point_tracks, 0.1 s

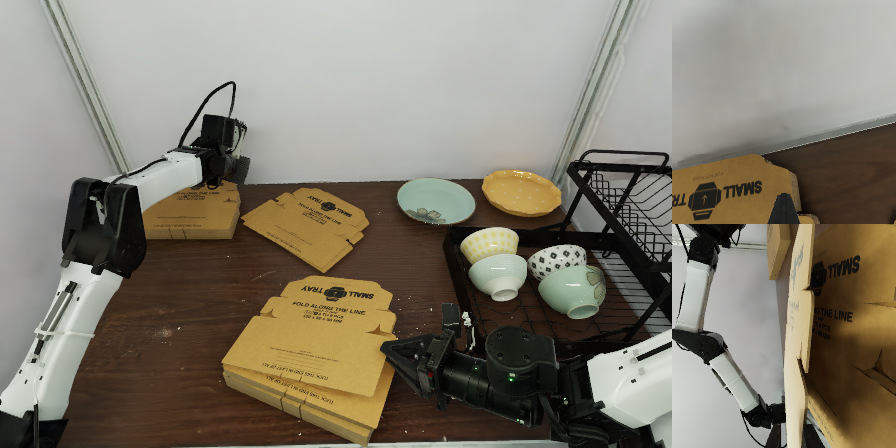R 79 185 591, -81 -14 57, 25 79 55, 14. L -261 -144 1026, -6 -11 99, 95 30 9, 0. Camera 654, -2 -76 -65
0: (474.0, 381.0, 0.523)
1: (388.7, 344.3, 0.581)
2: (392.8, 358.9, 0.600)
10: (222.0, 165.4, 0.907)
11: (236.3, 168.2, 1.027)
12: (228.6, 165.7, 1.025)

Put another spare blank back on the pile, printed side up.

0: (470.1, 382.3, 0.530)
1: (386.4, 353.0, 0.599)
2: (400.0, 375.1, 0.623)
